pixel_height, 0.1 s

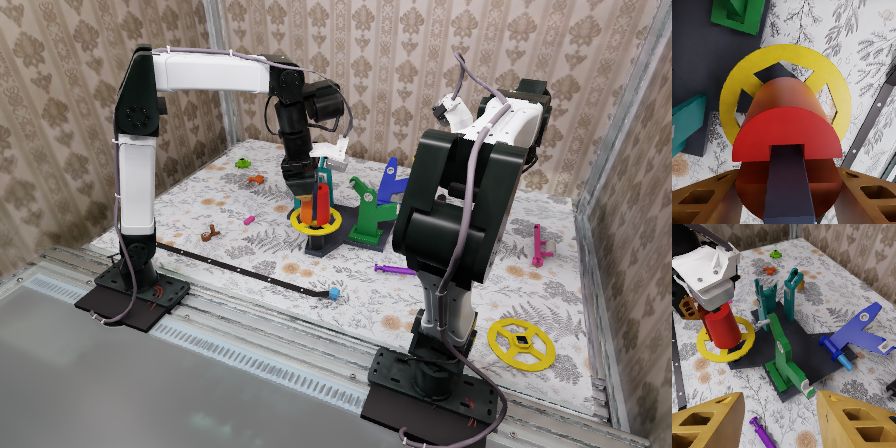R 166 322 662, -57 45 69, 77 -1 64, 39. L -62 431 735, 14 99 -1, -5 -1 -100, 47. Camera 598, 0 58 82, 100 0 0

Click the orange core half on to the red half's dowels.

R426160276500500500501 L309191167500501501455
